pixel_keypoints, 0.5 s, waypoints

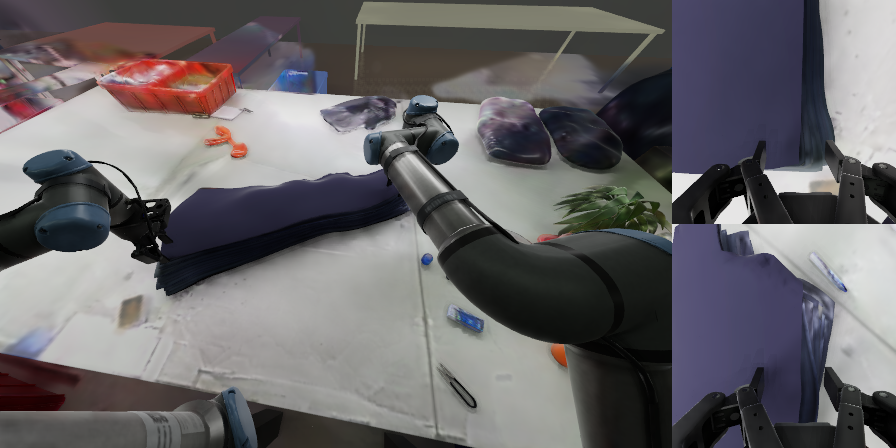R 226 -133 804, -1 59 81, 51 70 -50, 61. L -501 80 619, 0 60 80, 31 76 -57, 62. Camera 680, 0 -60 -80

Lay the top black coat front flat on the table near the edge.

R566418527554450511560459537 L307512531336554546338537508
